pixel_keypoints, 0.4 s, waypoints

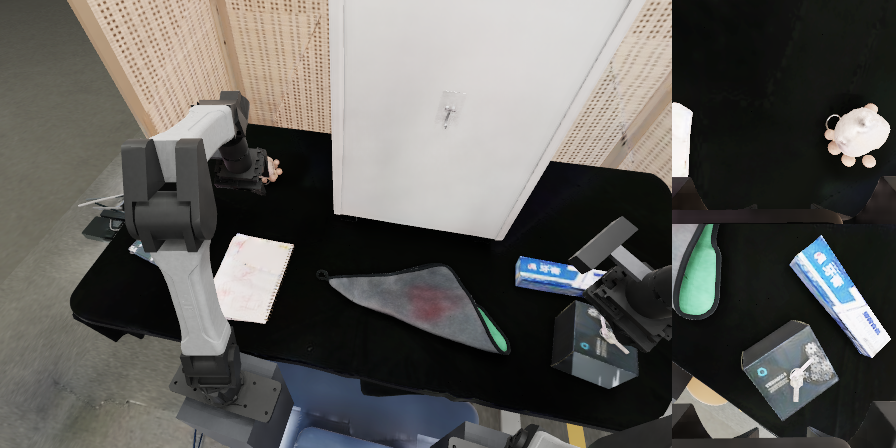R 450 162 549, 10 38 92, 80 -59 15, 41. L -170 -97 869, -5 36 93, 6 -93 37, 46. Camera 725, -1 -62 -78

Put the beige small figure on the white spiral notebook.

R857645500781681499810640501 L421377536434391535417432534
